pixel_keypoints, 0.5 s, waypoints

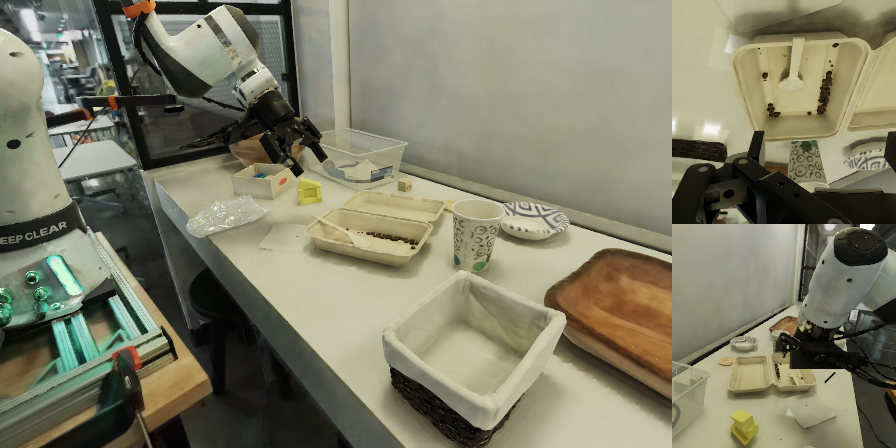R -47 -118 755, 59 80 8, 51 -44 74, 88. Camera 385, -5 -89 -44

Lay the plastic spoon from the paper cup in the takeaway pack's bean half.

R442344493461426490488405487
